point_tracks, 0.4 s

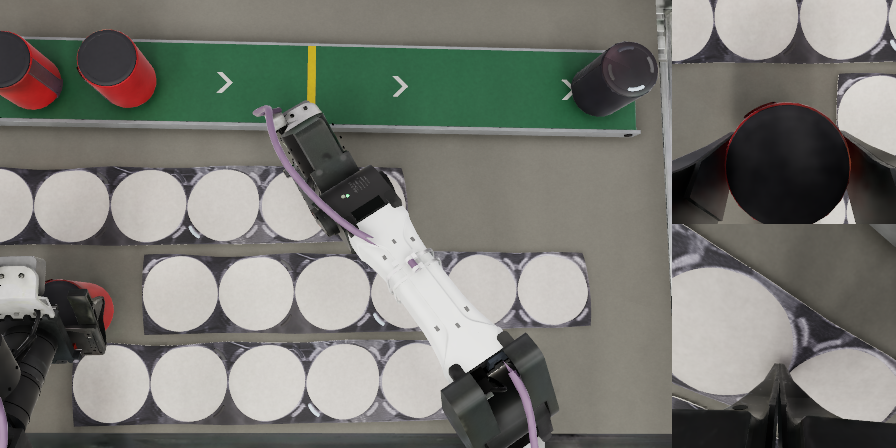R -13 -40 868, -21 -20 96, 86 -50 9, 0. L -349 101 743, -5 -65 76, 100 -2 5, 81. Camera 878, 3 -10 -99
0: (345.0, 211.2, 0.753)
1: (321.4, 200.4, 0.867)
2: (332.9, 193.9, 0.869)
10: (31.6, 383.1, 0.652)
11: (104.3, 302.0, 0.746)
12: (24.3, 303.9, 0.741)

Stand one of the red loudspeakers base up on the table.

0: (347.1, 212.7, 0.766)
1: (323.9, 203.6, 0.881)
2: (335.1, 197.0, 0.883)
10: (37.9, 382.0, 0.666)
11: (100.4, 300.0, 0.755)
12: (38.0, 301.0, 0.752)
